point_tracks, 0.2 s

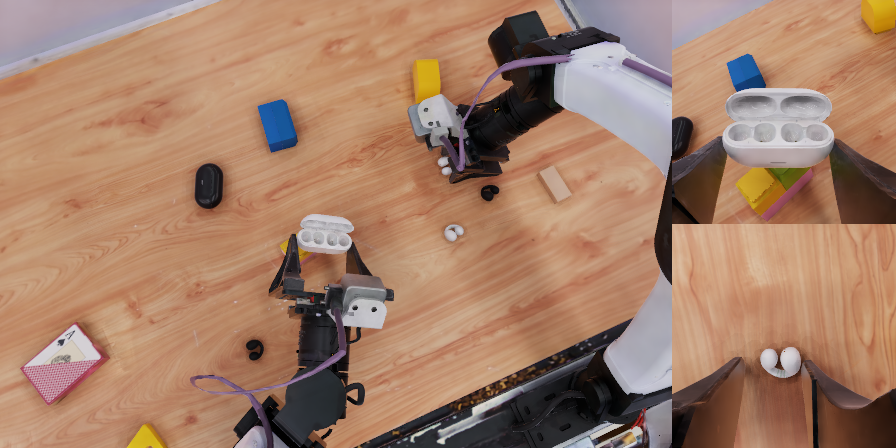R 164 -85 781, -60 38 71, -27 -92 27, 41. L -15 28 664, 6 -97 25, 96 13 24, 68. Camera 755, 0 -26 -96
0: (519.4, 121.8, 0.696)
1: (456.8, 183.8, 0.773)
2: (442.9, 145.7, 0.789)
10: (316.7, 347.5, 0.633)
11: (358.1, 251.0, 0.674)
12: (288.1, 242.7, 0.653)

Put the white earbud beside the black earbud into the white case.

0: (514.8, 121.0, 0.699)
1: (453.7, 182.5, 0.778)
2: (439.8, 144.2, 0.794)
10: (316.7, 347.5, 0.633)
11: (353.0, 250.5, 0.673)
12: (293.4, 243.4, 0.655)
